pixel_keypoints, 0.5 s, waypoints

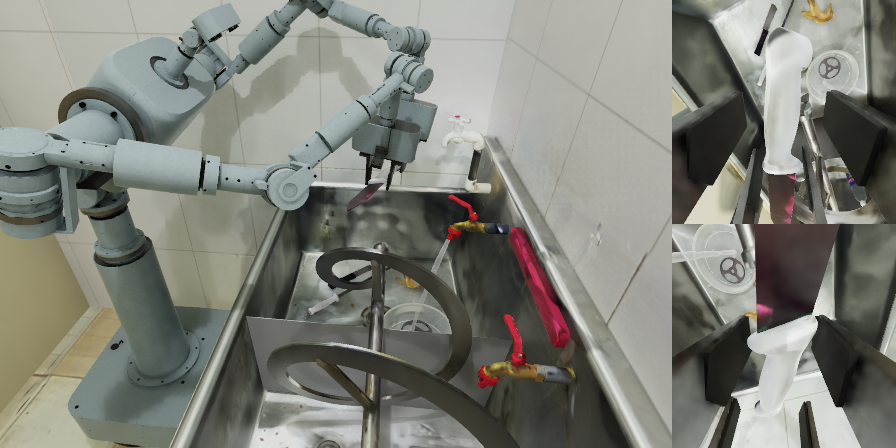R 111 -112 1033, -4 70 72, -93 -28 22, 48. L 150 -165 1075, -15 85 51, 89 34 -30, 60. Camera 1018, 0 -83 -56

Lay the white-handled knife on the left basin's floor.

R549379497548439502539435493 L564355511569425511539411512
